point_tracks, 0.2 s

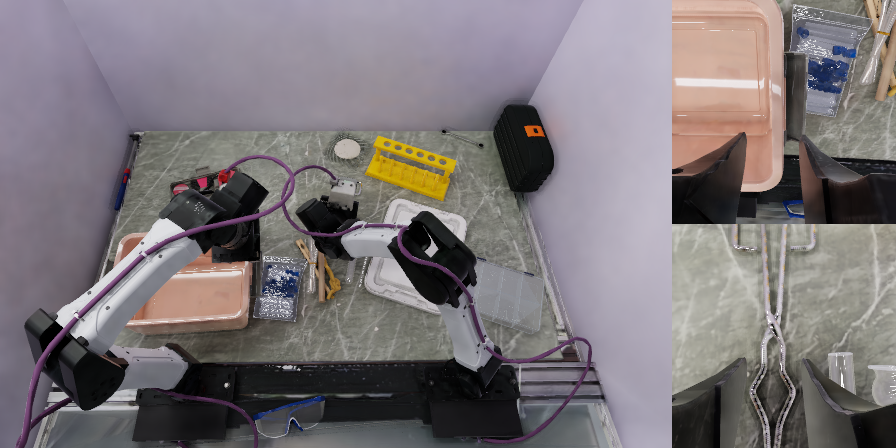R 10 -15 1096, 18 -46 87, 98 18 -10, 41. L -191 63 840, -5 11 99, 100 -4 5, 40. Camera 965, 2 -52 -86
0: (331.5, 240.8, 0.992)
1: (328.7, 216.2, 1.099)
2: (351.2, 220.3, 1.093)
10: (229.3, 252.5, 0.721)
11: (256.4, 254.6, 0.841)
12: (226.4, 255.9, 0.838)

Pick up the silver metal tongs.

0: (331.9, 240.0, 1.001)
1: (328.8, 215.8, 1.109)
2: (350.8, 219.7, 1.103)
10: (229.3, 252.5, 0.721)
11: (256.4, 254.7, 0.841)
12: (226.5, 256.0, 0.838)
